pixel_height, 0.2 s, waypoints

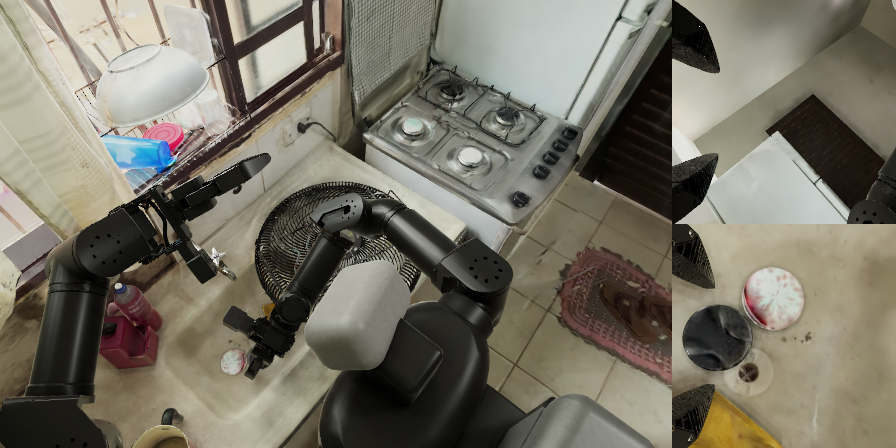R -211 1247 426, -27 95 14, 44 0 90, 92. L -108 538 516, 87 -24 44, -17 68 71, 80. Camera 1265, 0 82 58, 100 0 0

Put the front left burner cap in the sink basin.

R258354051500500500500 L269156727499500499499
